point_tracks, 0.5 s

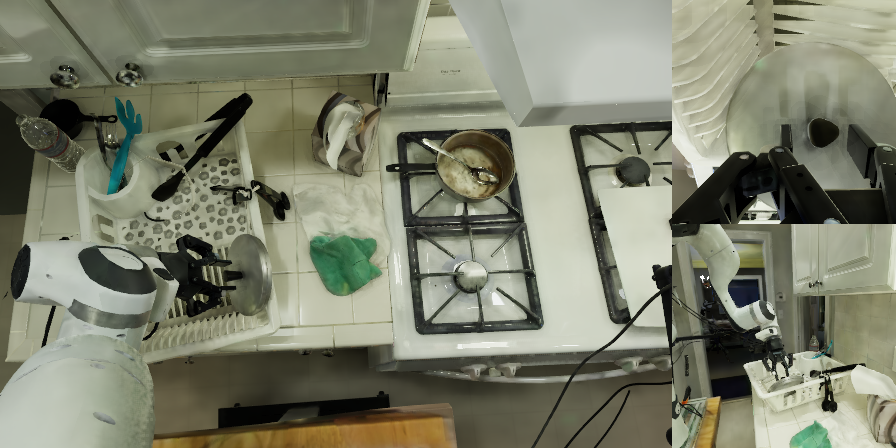R -200 95 855, 54 11 83, -23 -93 28, 46. Camera 975, 0 -28 -96
0: (171.6, 274.7, 0.755)
1: (229.6, 293.8, 0.846)
2: (223.6, 259.0, 0.864)

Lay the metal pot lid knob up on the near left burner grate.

0: (173.7, 276.3, 0.760)
1: (228.2, 283.5, 0.858)
2: (226.1, 271.5, 0.864)
